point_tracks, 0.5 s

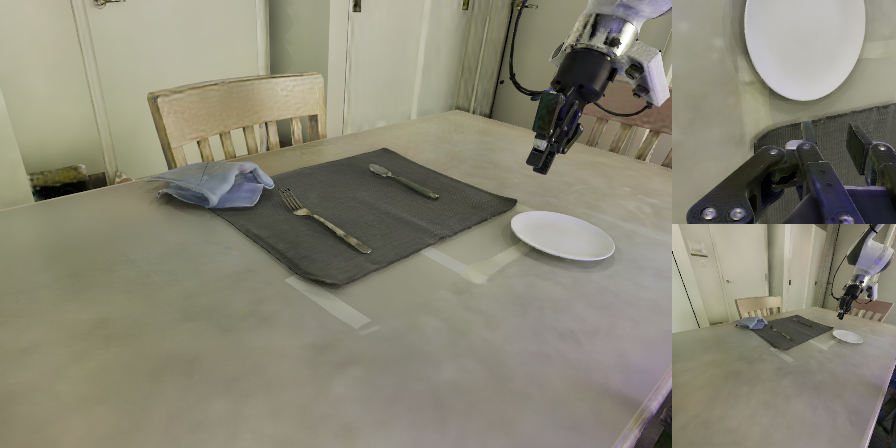R 314 -95 704, -41 91 9, -65 -22 -73, 30. Camera 330, 5 -88 -48
0: (575.5, 89.8, 0.693)
1: (544.5, 167.4, 0.723)
2: (534.2, 157.1, 0.686)

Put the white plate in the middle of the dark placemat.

0: (637.5, 129.4, 0.697)
1: (596.2, 200.2, 0.705)
2: (593.3, 183.6, 0.669)
